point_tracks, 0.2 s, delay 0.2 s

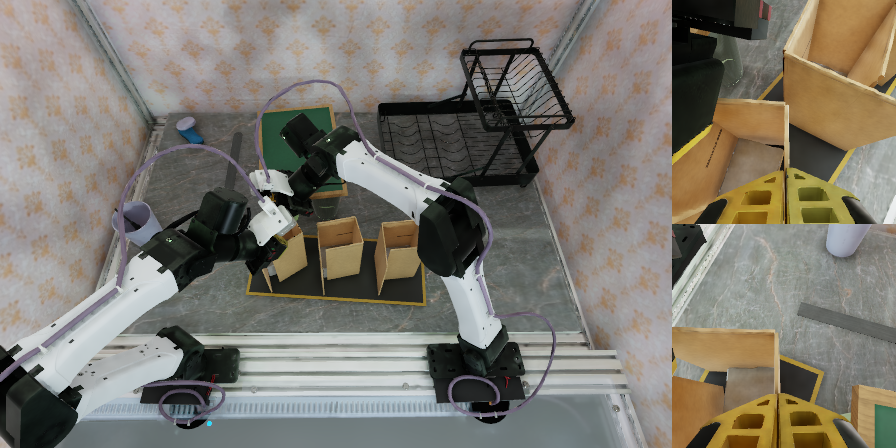R -137 -22 796, -68 56 48, -33 -81 48, 2. L -112 40 760, 58 1 81, 57 71 -41, 2. Camera 854, 0 -49 -87
0: (308.2, 179.5, 0.738)
1: (273.7, 218.0, 0.790)
2: (271.1, 209.7, 0.801)
10: (234.8, 245.7, 0.662)
11: (284.4, 247.6, 0.755)
12: (278.9, 239.7, 0.764)

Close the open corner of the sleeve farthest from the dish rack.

0: (308.4, 179.4, 0.738)
1: (273.9, 217.4, 0.791)
2: (271.5, 210.0, 0.800)
10: (235.8, 244.8, 0.662)
11: (285.4, 246.6, 0.755)
12: (280.6, 239.4, 0.763)
